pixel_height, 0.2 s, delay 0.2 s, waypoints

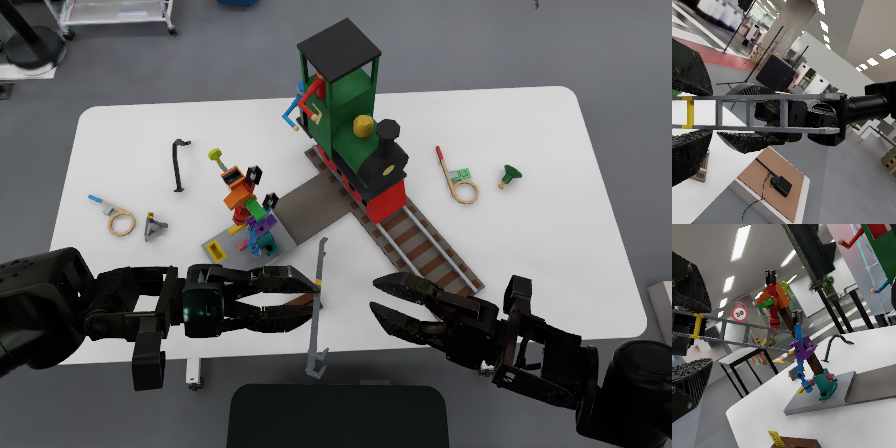R 48 619 148, -90 14 40, -8 86 -49, 44. L -40 586 135, 98 21 5, -13 76 -63, 31. Camera 856, -1 92 39, 100 1 0

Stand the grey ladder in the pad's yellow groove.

R375296237500500499501 L285301311469493514469
